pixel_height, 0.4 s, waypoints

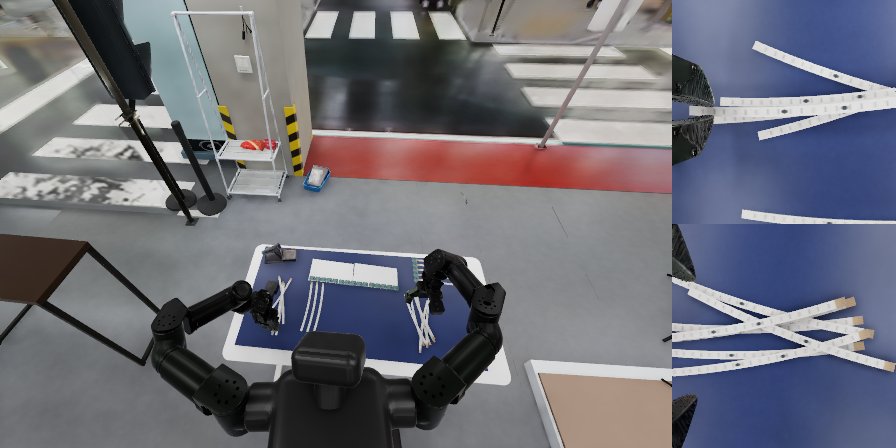R 357 1248 579, 0 100 0, -100 0 -4, 95. L -296 1264 475, 0 100 -1, 99 0 -16, 9. Camera 1308, -1 76 65, 100 2 0

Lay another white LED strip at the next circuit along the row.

R420304061500500500499 L273329049500500500495
